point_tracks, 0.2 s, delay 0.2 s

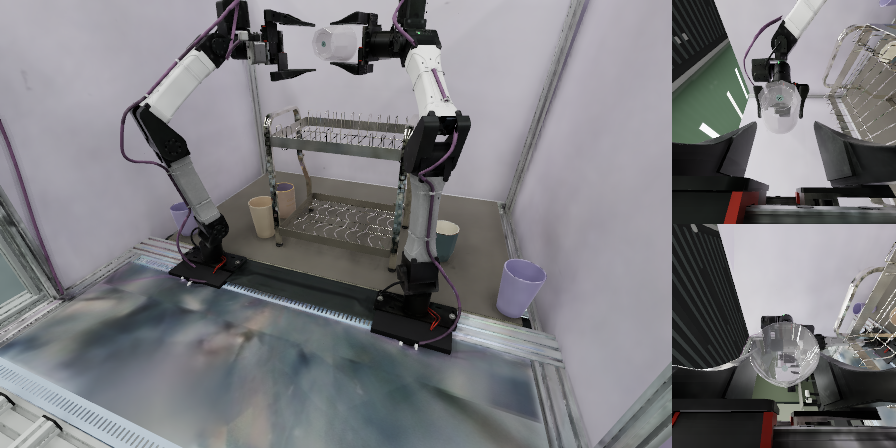R 1 -452 762, -87 -25 42, -1 86 51, 80. L -65 -434 748, 96 16 -25, -2 87 49, 92. Camera 584, 0 -86 -51
0: (381.2, 44.6, 0.712)
1: (336.7, 20.2, 0.737)
2: (336.4, 66.6, 0.788)
10: (265.8, 47.5, 0.778)
11: (310.1, 73.3, 0.776)
12: (308.9, 21.0, 0.721)

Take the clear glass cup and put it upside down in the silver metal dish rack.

0: (381.2, 44.6, 0.712)
1: (336.6, 30.2, 0.747)
2: (336.5, 57.5, 0.778)
10: (275.0, 43.6, 0.763)
11: (321.0, 69.0, 0.763)
12: (319.4, 15.3, 0.705)
